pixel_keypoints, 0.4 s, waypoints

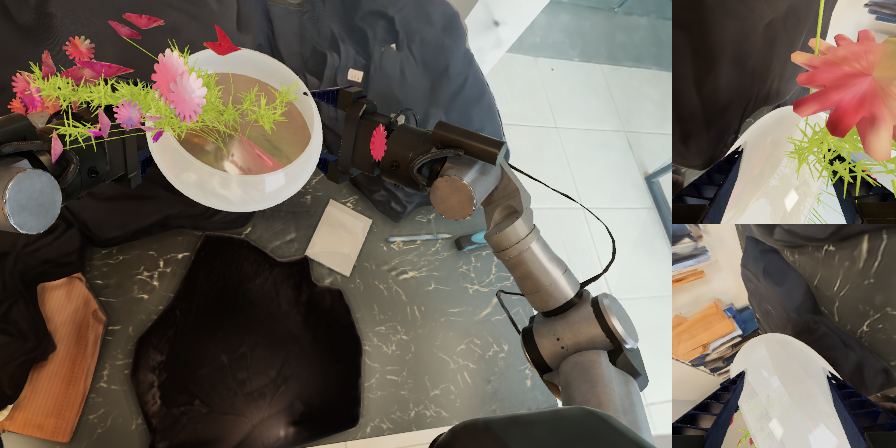R -47 -167 837, -78 -41 47, -13 84 52, 88. L -264 -157 756, 28 -47 83, 13 -84 -52, 87. Camera 851, 29 -38 -88

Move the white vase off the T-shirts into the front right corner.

R538393491482306489473396487 L288392503339298502341395500
